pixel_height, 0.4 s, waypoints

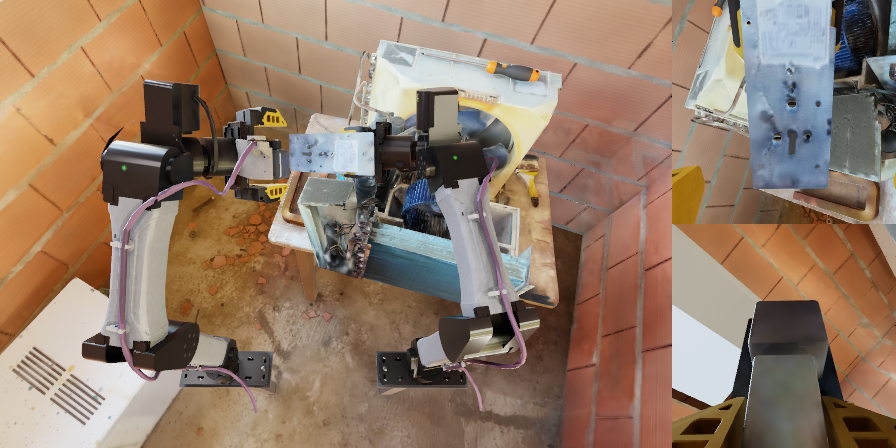R 12 514 422, -92 30 24, 1 65 -76, 32. L -89 480 387, 76 49 42, 1 65 -76, 92. Camera 916, 1 88 47, 100 -1 0

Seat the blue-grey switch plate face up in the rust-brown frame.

R338150409500497502468 L279154445504500499501
